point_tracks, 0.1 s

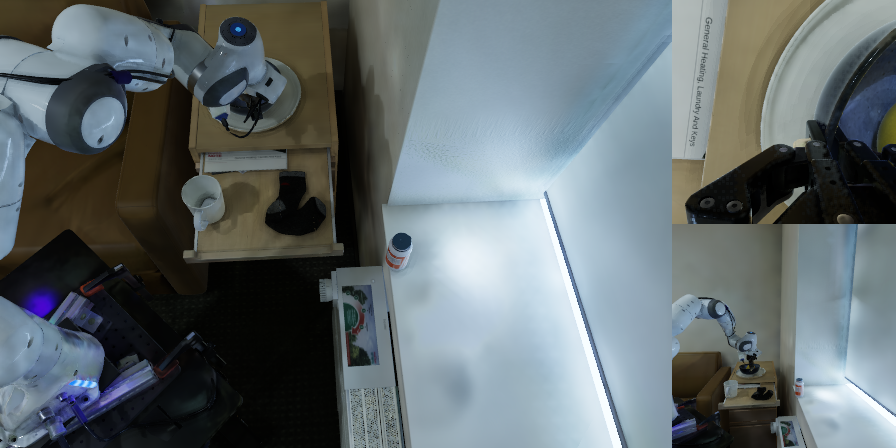R -212 -296 1266, -8 21 97, -25 -95 19, 10. Camera 1052, 1 -45 -89
0: (249.9, 87.3, 1.149)
1: (255.5, 115.0, 1.263)
2: (253.0, 104.6, 1.268)

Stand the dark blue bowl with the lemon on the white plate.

0: (251.0, 85.0, 1.158)
1: (256.2, 109.8, 1.274)
2: (254.7, 102.8, 1.277)
